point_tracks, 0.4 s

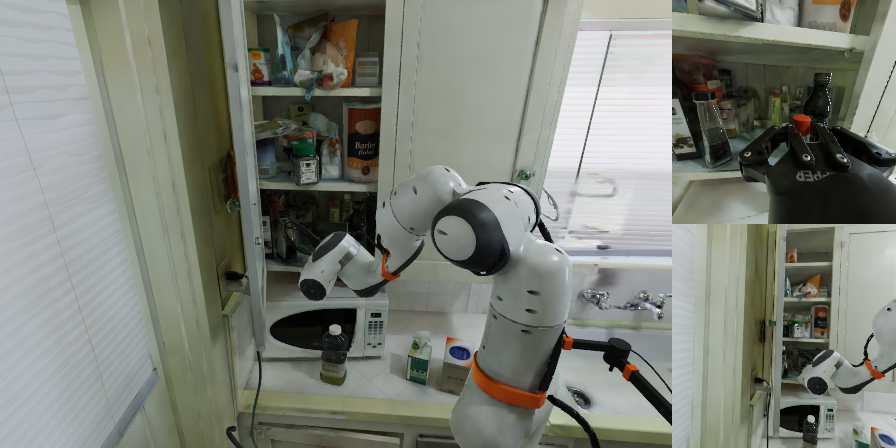R 8 28 1186, 18 -38 91, 98 3 -18, 29. Camera 978, 0 -93 -37
0: (331.3, 249.1, 1.077)
1: (331.1, 232.5, 1.190)
2: (345.9, 233.0, 1.181)

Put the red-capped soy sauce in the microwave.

0: (344.3, 288.4, 1.042)
1: (346.2, 267.2, 1.153)
2: (352.6, 267.4, 1.149)
